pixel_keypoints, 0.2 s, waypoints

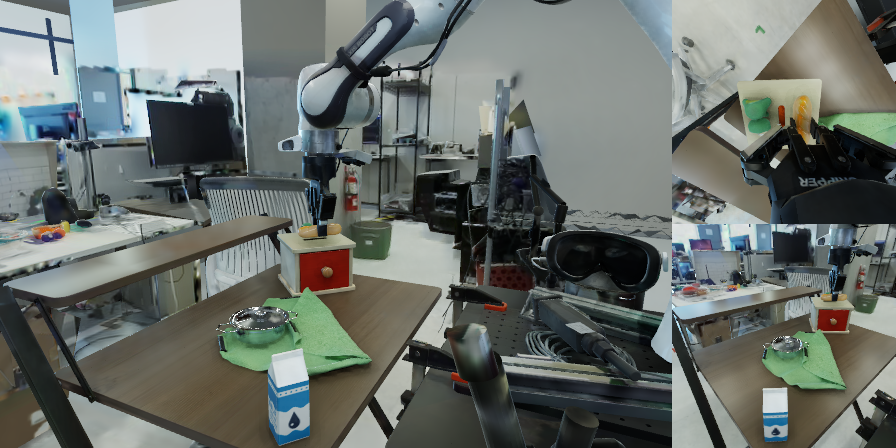R -35 12 975, 1 98 20, 34 19 -92, 29. Camera 356, 0 -98 -21

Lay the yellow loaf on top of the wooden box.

R484431503482510489485512517
